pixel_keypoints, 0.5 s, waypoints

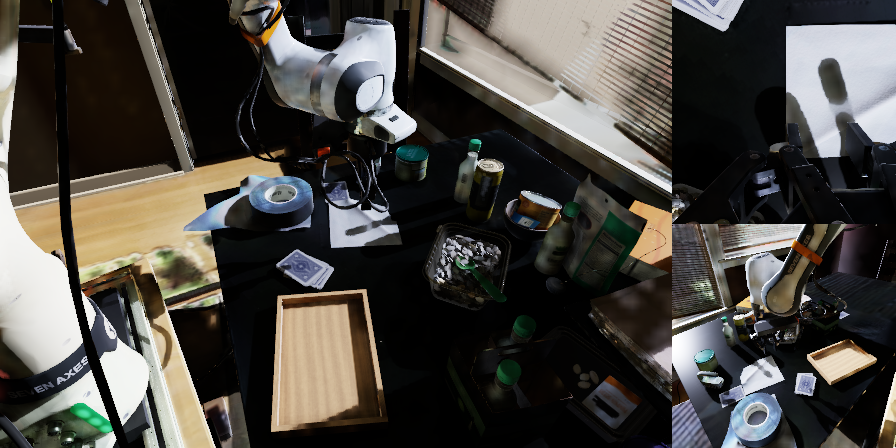R 62 -52 842, 3 76 65, -3 -65 76, 40. Camera 623, -3 -76 -65

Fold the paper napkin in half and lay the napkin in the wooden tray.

R532462562531542555529512558
